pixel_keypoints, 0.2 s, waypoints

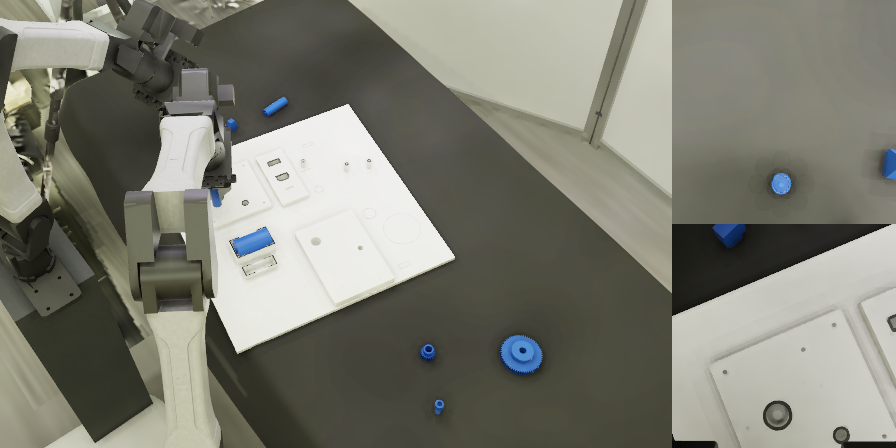R -197 -48 1303, -2 18 98, 100 -4 3, 13. L -291 -196 1429, 30 12 95, 83 45 -32, 31. Camera 1098, 0 -58 -81

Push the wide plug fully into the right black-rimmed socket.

R369418517374444516385444515 L320295523363332522344316521
